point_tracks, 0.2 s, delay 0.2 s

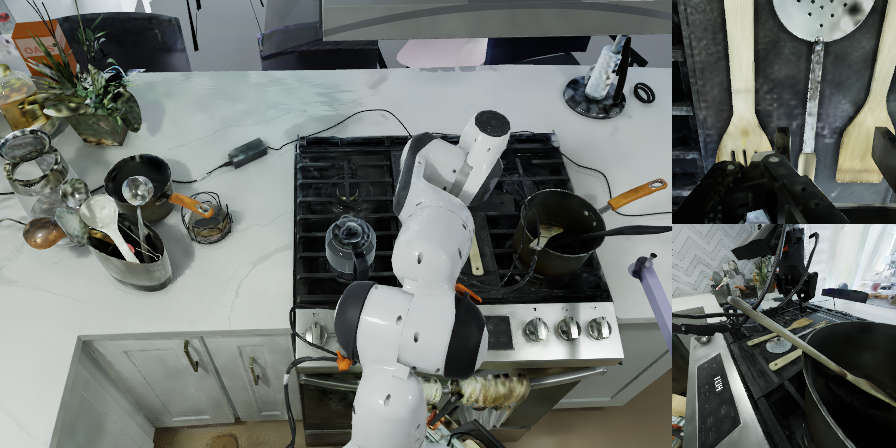R 281 -53 1353, -2 40 92, -100 3 -4, 51. Camera 1206, 0 -59 -81
0: (463.6, 178.8, 1.243)
1: (466.5, 201.6, 1.355)
2: (437.6, 202.6, 1.352)

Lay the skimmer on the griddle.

0: (469.5, 170.7, 1.165)
1: (480.6, 196.2, 1.276)
2: (435.2, 197.1, 1.274)
